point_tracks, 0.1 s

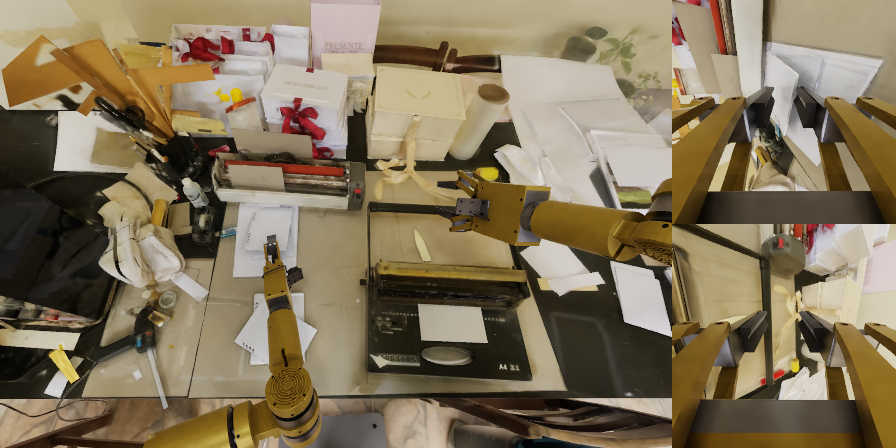R 224 -55 604, -19 -20 96, 6 -98 -19, 43. L -154 56 713, -24 -45 86, 12 86 49, 27. Camera 703, 4 -48 -88
0: (481.3, 205.9, 0.489)
1: (440.9, 212.6, 0.610)
2: (444.7, 182.8, 0.598)
10: (277.1, 276.2, 0.610)
11: (276.0, 254.3, 0.724)
12: (271.8, 238.7, 0.701)

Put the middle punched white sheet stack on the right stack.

0: (481.3, 205.9, 0.489)
1: (440.8, 213.1, 0.610)
2: (444.8, 182.4, 0.598)
10: (277.8, 281.1, 0.605)
11: (276.7, 258.4, 0.720)
12: (272.4, 242.4, 0.696)
